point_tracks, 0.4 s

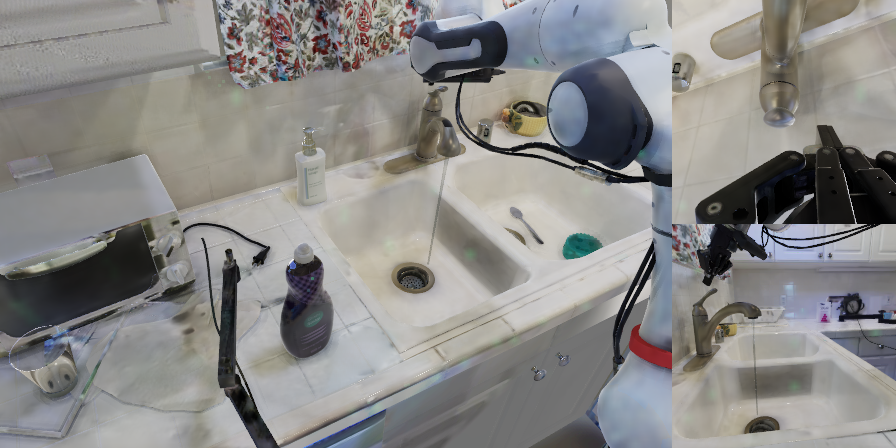R 221 -337 1153, -5 26 97, -100 2 -5, 0. Camera 957, 0 -77 -64
0: (444.6, 48.1, 1.037)
1: (435.6, 79.0, 1.153)
2: (427.0, 79.1, 1.152)

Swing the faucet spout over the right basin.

0: (433.3, 74.1, 1.009)
1: (426.7, 103.1, 1.125)
2: (418.0, 103.2, 1.125)
